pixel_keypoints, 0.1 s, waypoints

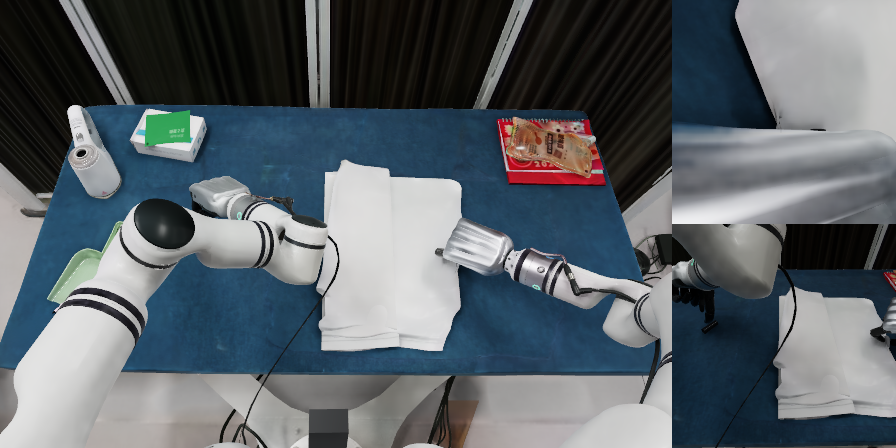R 237 69 913, -11 46 88, -92 -39 9, 9, tips -18 98 106, -37 112 135, -42 82 97, -58 80 90, -63 82 58. L -206 -4 902, -2 48 88, -52 -75 40, 46, tips 9 88 126, 23 125 146, 29 82 92, 42 78 76, 60 72 74. Camera 842, 1 -48 -88

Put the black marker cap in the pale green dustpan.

R644512500626555501616549500t500500500i500500500 L383452516388481515404523513t500500499i500500500
